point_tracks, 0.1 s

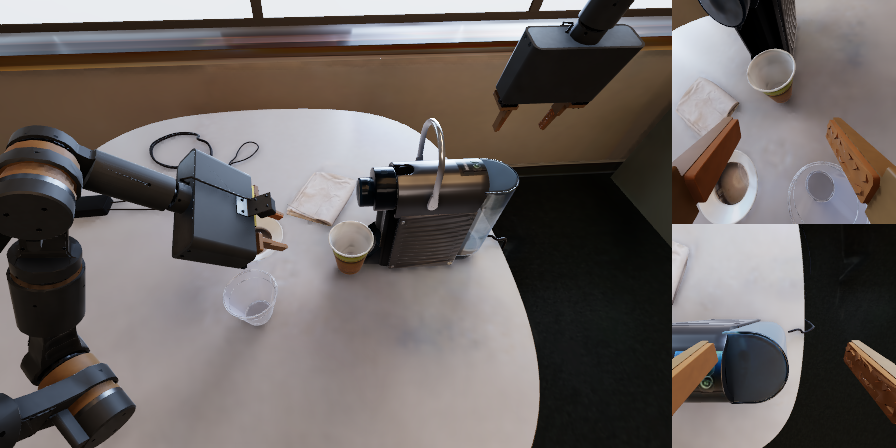R 311 -170 535, -2 46 89, 100 -5 5, 72. L -92 9 498, 63 26 73, 19 86 -48, 48. Base. Head 0 50. Camera 593, 0 -64 -77
0: (570.1, 56.3, 0.428)
1: (495.2, 123.5, 0.533)
2: (548.6, 121.6, 0.537)
10: (205.1, 206.6, 0.410)
11: (279.1, 249.7, 0.481)
12: (274.7, 211.7, 0.514)
base: (0.000, 0.000, 0.000)
head: (0.000, 0.872)

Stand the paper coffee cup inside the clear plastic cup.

0: (569.8, 56.3, 0.428)
1: (495.1, 123.5, 0.533)
2: (548.5, 121.6, 0.537)
10: (205.1, 206.7, 0.410)
11: (279.1, 249.3, 0.482)
12: (274.7, 211.9, 0.513)
base: (0.010, -0.002, 0.002)
